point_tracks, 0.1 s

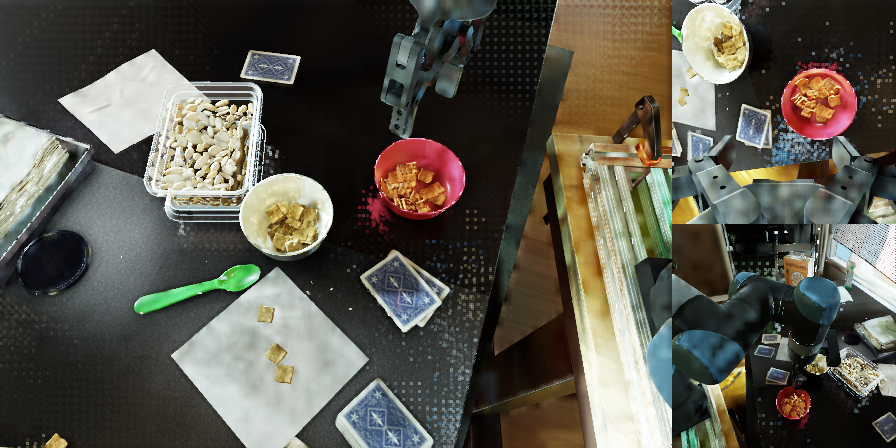R 91 -120 473, -5 65 76, 61 -58 54, 85. Camera 553, 0 -46 -89
0: (453.7, -13.4, 0.382)
1: (397.5, 132.0, 0.444)
2: (448.8, 86.6, 0.501)

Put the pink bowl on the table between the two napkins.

0: (481.5, 17.4, 0.489)
1: (427.6, 131.4, 0.538)
2: (460.1, 100.3, 0.607)
